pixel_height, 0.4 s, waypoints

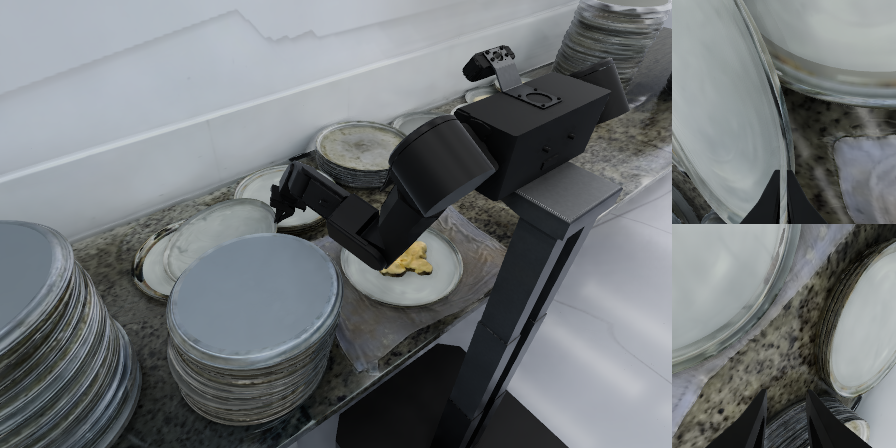R 151 747 1009, -55 83 10, -81 -56 16, 25. L -169 782 918, -45 89 -4, 89 45 9, 4. Camera 892, 0 66 75, 100 0 0

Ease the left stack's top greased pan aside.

R387191145500500500501 L299217111499513504496
